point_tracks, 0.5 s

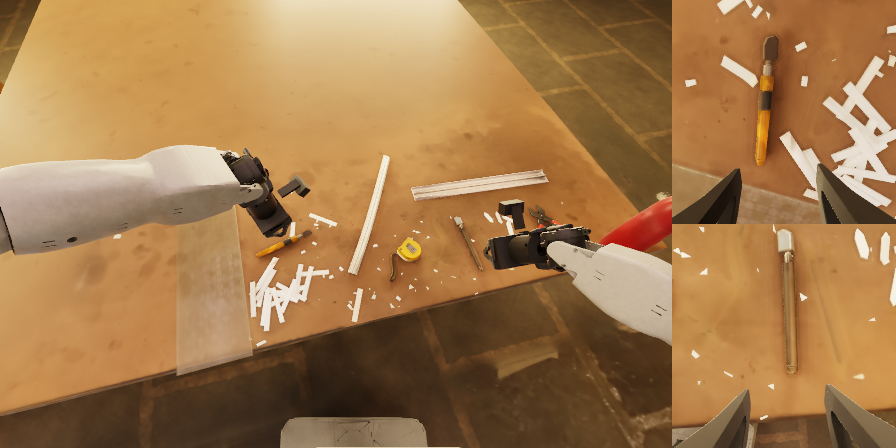R 372 62 768, -8 10 99, 98 -16 10, 46. L -141 5 783, 13 44 89, 57 71 -43, 46. Base. Head 0 58. Camera 809, 0 -52 -85
0: (531.2, 249.4, 0.649)
1: (483.4, 253.1, 0.765)
2: (510.0, 248.4, 0.771)
10: (259.5, 200.7, 0.676)
11: (283.3, 236.3, 0.768)
12: (269.6, 216.4, 0.797)
base: (0.000, 0.000, 0.000)
head: (0.000, 1.007)

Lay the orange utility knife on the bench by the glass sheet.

0: (513.7, 249.5, 0.715)
1: (474.3, 253.5, 0.831)
2: (495.1, 249.5, 0.837)
10: (250.1, 217.1, 0.735)
11: (282.6, 240.5, 0.828)
12: (273.7, 223.6, 0.853)
base: (0.000, 0.000, -0.002)
head: (0.000, 1.009)
